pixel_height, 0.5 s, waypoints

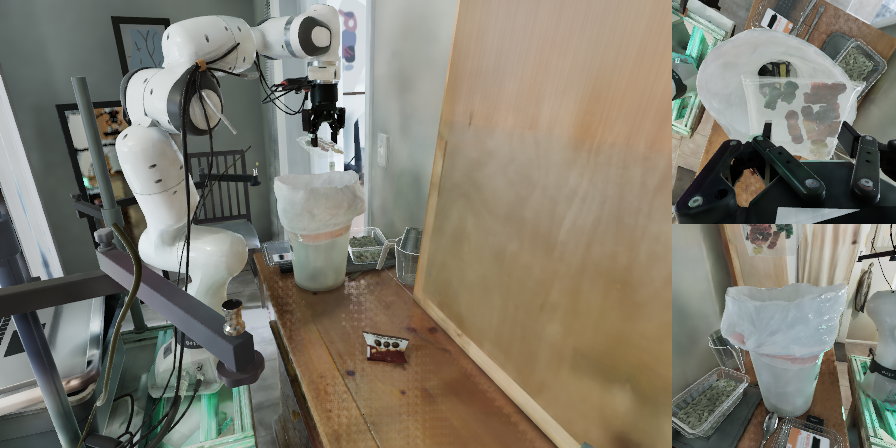R -33 213 1142, -1 100 -3, 73 3 68, 71. Camera 635, 0 37 93, 100 0 0

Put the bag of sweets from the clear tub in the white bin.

R318165364503494499461
